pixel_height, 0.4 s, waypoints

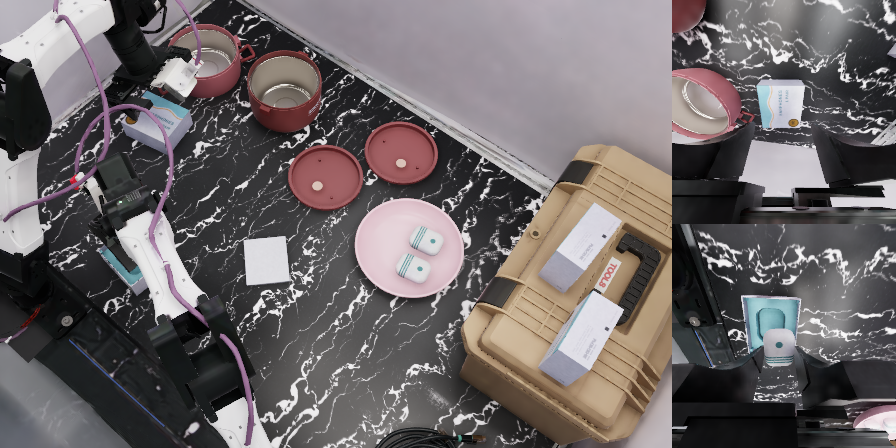R -300 1059 486, -32 90 28, 67 1 74, 46. L -317 1017 779, 27 95 -15, -47 -1 -88, 91. Camera 1131, 3 89 45, 100 -3 0

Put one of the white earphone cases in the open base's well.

R132250080501494502495 L150098114501501501501
